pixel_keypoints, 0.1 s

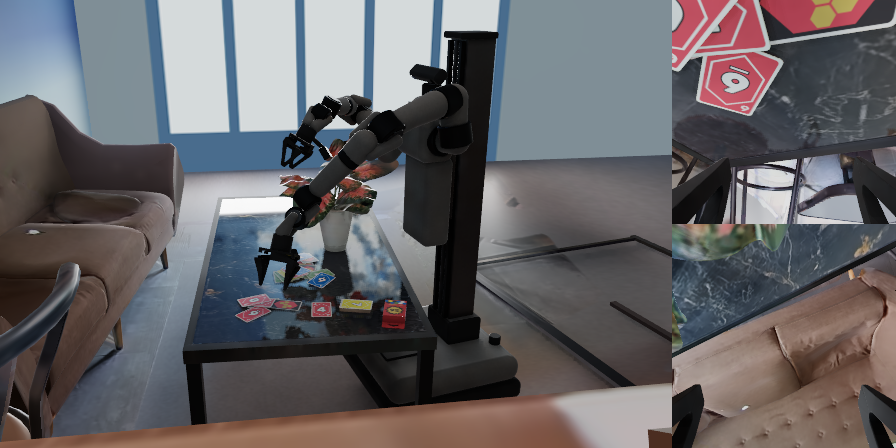R -151 -191 1973, -52 85 12, -20 2 -98, 89. L -170 163 1685, -20 98 -10, 95 16 -28, 68. Camera 820, 0 -94 -34

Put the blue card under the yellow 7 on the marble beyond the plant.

L440527501443596496413584506
